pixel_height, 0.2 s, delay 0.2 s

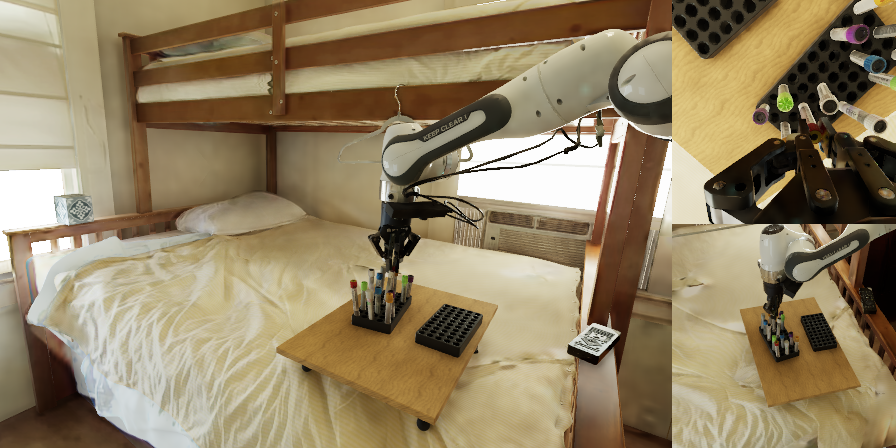R 150 300 861, -1 100 -1, -96 -1 -29, 15. Camera 617, 1 22 98, 100 -3 0

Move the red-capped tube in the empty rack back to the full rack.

R393267318500500499488
